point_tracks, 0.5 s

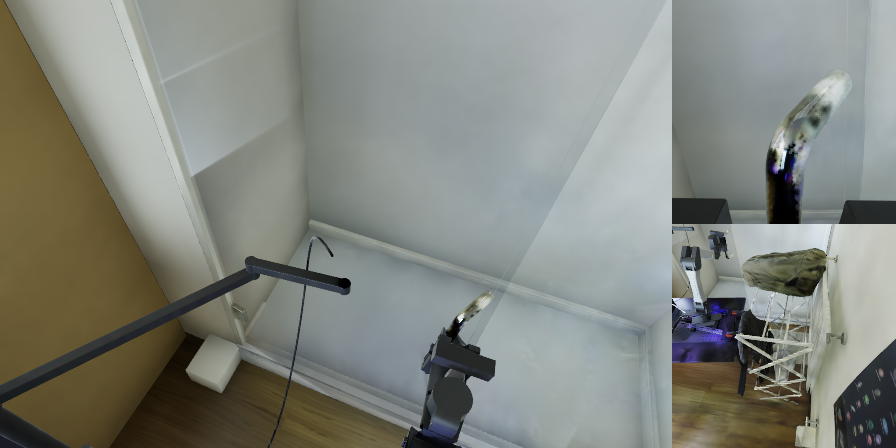R 213 213 832, 31 -71 63, 95 30 -12, 18. Camera 1010, 1 -66 -76
0: (437.6, 396.1, 0.756)
1: (438.1, 332.2, 0.834)
2: (457.4, 338.8, 0.830)

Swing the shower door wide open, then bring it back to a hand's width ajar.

0: (370.1, 459.8, 0.690)
1: (395.7, 390.9, 0.763)
2: (406.1, 397.0, 0.758)
